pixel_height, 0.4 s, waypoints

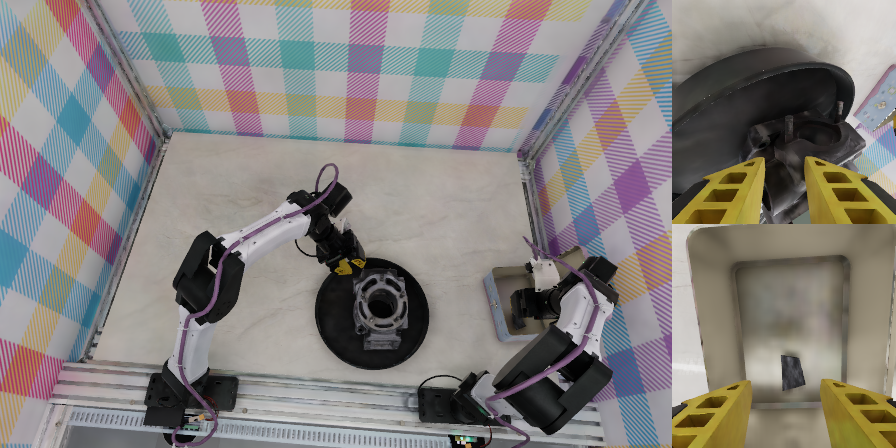R 463 915 290, -4 96 27, 100 3 4, 44. L 57 899 376, 55 78 -28, 83 -50 23, 25. Camera 1000, 1 88 48, 100 -1 0

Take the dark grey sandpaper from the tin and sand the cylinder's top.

R524309059500487493501 L359268083501500500499
